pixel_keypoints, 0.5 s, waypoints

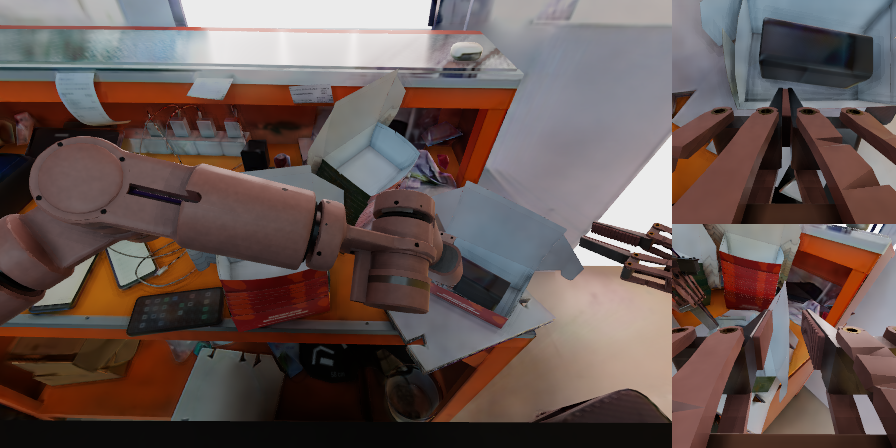R 392 20 479, -58 -36 73, 73 -63 27, 26. L 190 101 581, 39 35 85, 80 34 -50, 0. Base. Head 0 46. Camera 575, 0 -69 -72

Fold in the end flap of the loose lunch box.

R866576500758515484762523516 B500500500 E500500
